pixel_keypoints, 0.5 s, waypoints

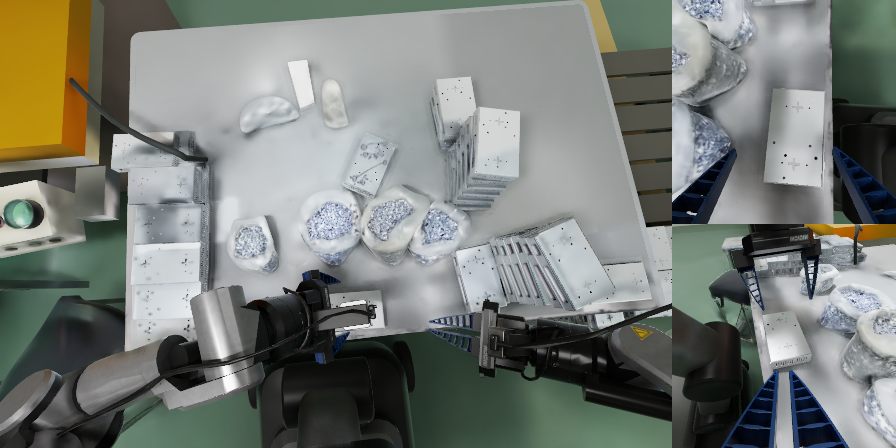R 185 189 609, -86 -3 51, 13 -98 17, 10. L 6 164 642, 53 5 85, 18 97 -17, 94. Camera 754, 1 -18 -98

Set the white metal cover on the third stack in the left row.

R672672500599663501600642499 L487647542521678539515592538
